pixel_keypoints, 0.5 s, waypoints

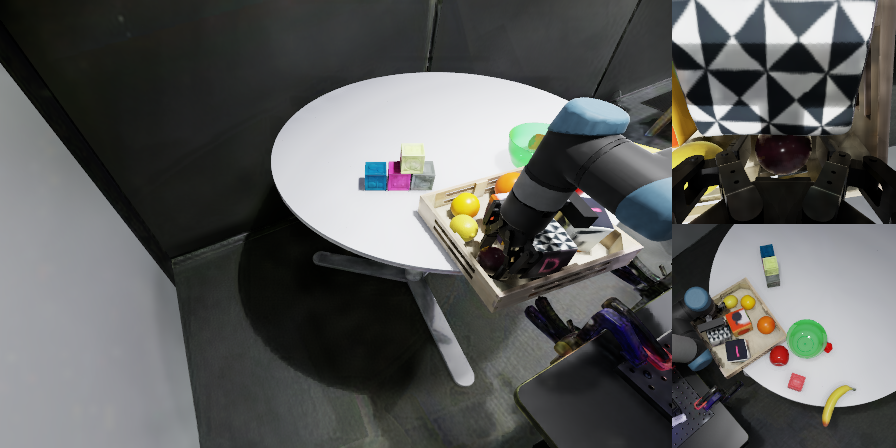R 303 66 621, -10 71 70, 7 71 -70, 64. Camera 548, -8 -70 -71

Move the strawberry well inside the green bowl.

R706425389659485409680536400
